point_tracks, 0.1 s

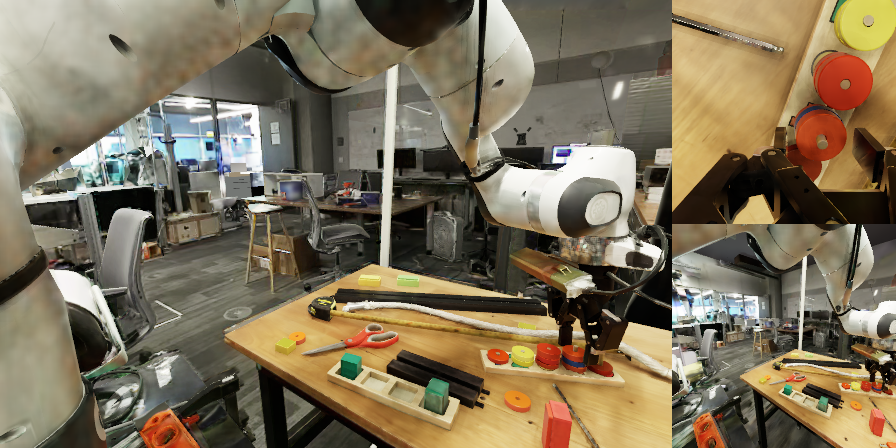R 420 220 579, 3 98 21, -9 -21 97, 48. Camera 395, -3 -98 -21
0: (585.9, 285.6, 0.554)
1: (593.6, 362.2, 0.546)
2: (562.2, 339.4, 0.612)

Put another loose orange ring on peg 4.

0: (585.9, 284.4, 0.553)
1: (593.3, 360.9, 0.546)
2: (562.2, 338.4, 0.612)
